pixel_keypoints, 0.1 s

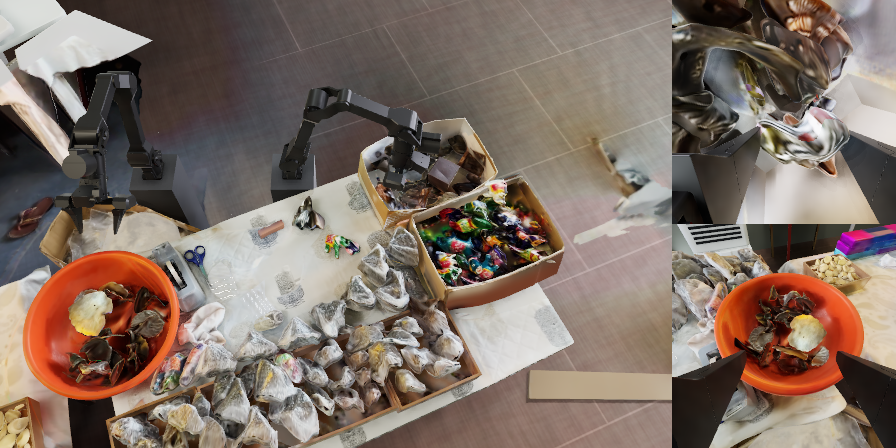R -611 14 1438, -2 98 22, -100 -2 0, 85. L 185 -139 1723, -3 58 81, -28 78 -57, 63. Camera 1558, -1 -46 -89

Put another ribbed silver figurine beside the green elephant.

R261439500284509500244507500 L565388493558436500561421487
